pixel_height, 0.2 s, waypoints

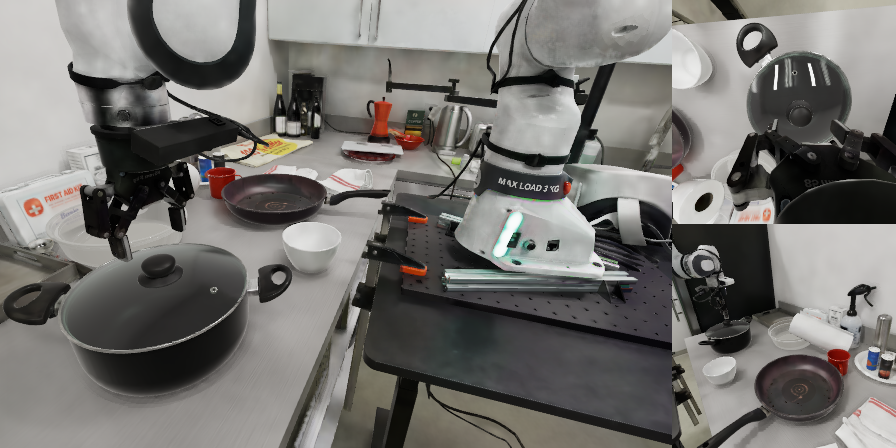R -238 251 395, -1 100 -1, -35 -1 -94, 88. Camera 432, 3 46 89, 100 -7 0

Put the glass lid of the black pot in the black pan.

R155249173500500500500
